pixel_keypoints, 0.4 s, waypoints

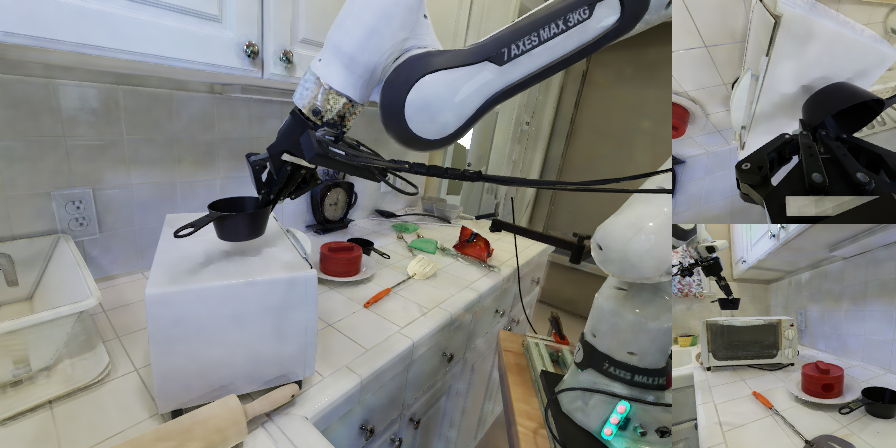R -114 -27 541, -53 71 46, -71 -8 -70, 6. Camera 417, 6 -95 -30

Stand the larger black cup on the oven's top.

R461383424431480440419477448
